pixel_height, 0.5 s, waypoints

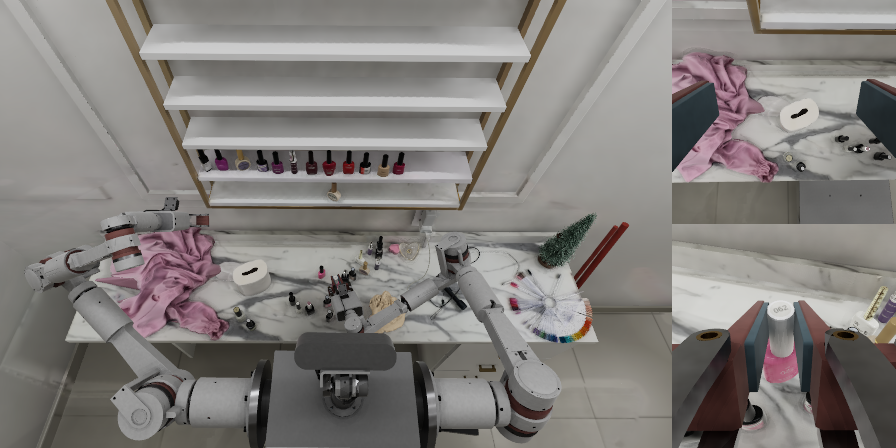R 8 1192 554, -22 50 84, 97 0 26, 15. L -370 800 540, 3 82 57, 100 -3 0, 78. Camera 1359, 1 83 55, 100 -1 0

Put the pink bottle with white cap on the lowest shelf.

R338274192501501499485 L191220559500500500500
